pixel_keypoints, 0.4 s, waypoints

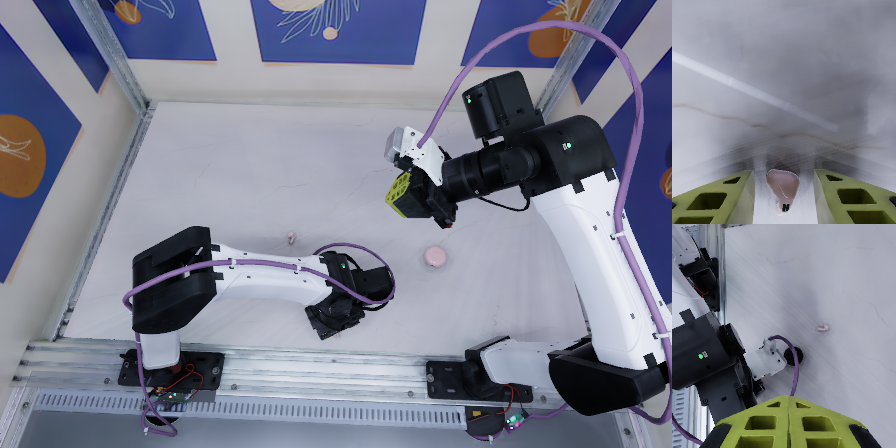R 84 -35 580, -75 22 63, 20 -82 53, 0. L -2 215 828, 0 51 86, 90 -37 22, 30. Camera 836, -1 -50 -86

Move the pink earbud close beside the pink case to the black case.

R633429500555473500557457500 L498623500506646498490657502
